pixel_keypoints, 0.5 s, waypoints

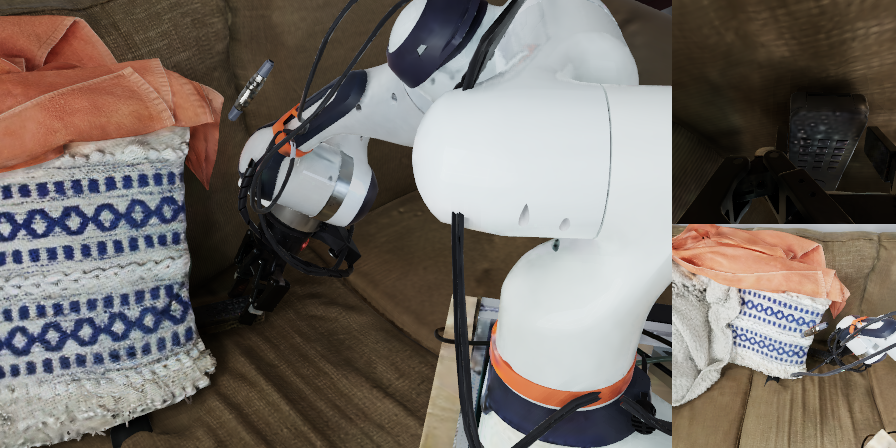R -142 122 1591, -47 80 37, 33 55 -76, 60. Camera 1193, 0 -81 -58

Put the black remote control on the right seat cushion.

R441528502398598503411649500
